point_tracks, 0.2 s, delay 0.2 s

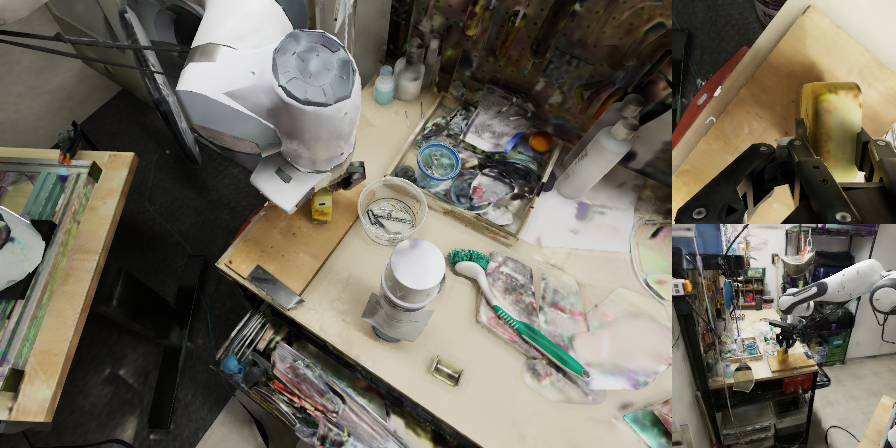R -28 -57 664, -3 20 98, 100 -6 5, 34. Camera 651, 0 -45 -89
0: (318.3, 164.5, 0.546)
1: (302.8, 190.7, 0.662)
2: (335.3, 188.8, 0.665)

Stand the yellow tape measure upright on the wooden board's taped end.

0: (280.5, 196.9, 0.506)
1: (282.5, 218.6, 0.623)
2: (295.4, 217.7, 0.624)
